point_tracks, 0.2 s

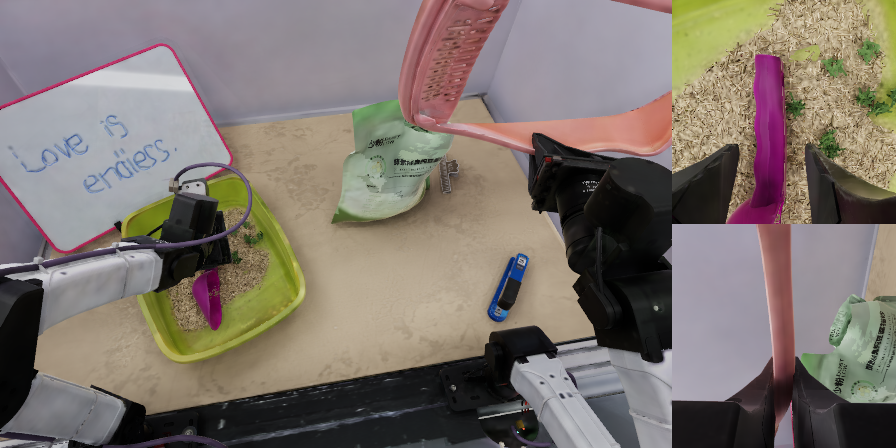R 278 -106 541, 24 -72 66, 4 68 73, 8. L -257 57 807, -17 -14 98, 97 -19 14, 50. Camera 749, 0 -57 -82
0: (553.8, 206.0, 0.462)
1: (546.8, 135.8, 0.530)
2: (539.7, 153.3, 0.551)
10: (198.1, 267.2, 0.690)
11: (225.8, 249.1, 0.812)
12: (190.1, 256.0, 0.802)

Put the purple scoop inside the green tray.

0: (553.8, 206.0, 0.462)
1: (545.8, 138.5, 0.533)
2: (540.8, 150.8, 0.548)
10: (194.1, 261.3, 0.672)
11: (223.1, 244.5, 0.794)
12: (186.6, 251.2, 0.784)
